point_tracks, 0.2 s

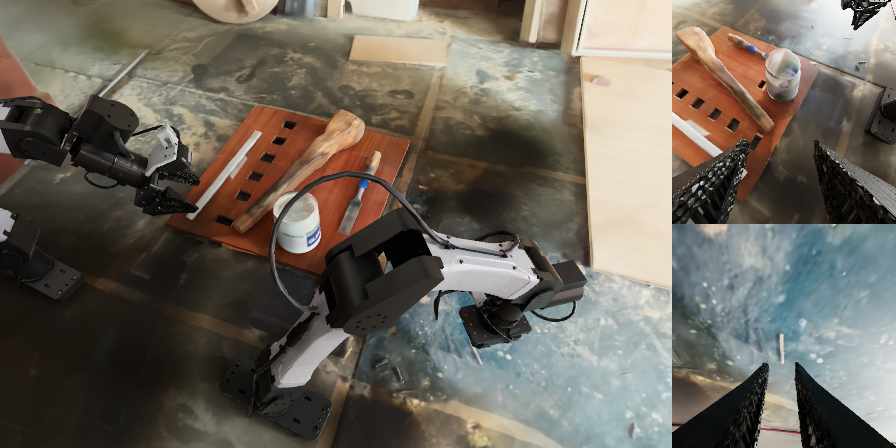R 270 213 741, 2 60 80, 98 -18 11, 30. L -274 -57 758, 70 34 62, 15 79 -60, 70. Camera 776, -1 -60 -80
0: (501.5, 311.1, 0.645)
1: (469.0, 341.7, 0.738)
2: (494.2, 336.2, 0.744)
10: (126.8, 167.1, 0.683)
11: (190.4, 212.3, 0.732)
12: (193.4, 177.1, 0.785)

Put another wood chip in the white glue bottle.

0: (501.7, 318.6, 0.656)
1: (467.4, 347.7, 0.748)
2: (492.4, 342.5, 0.755)
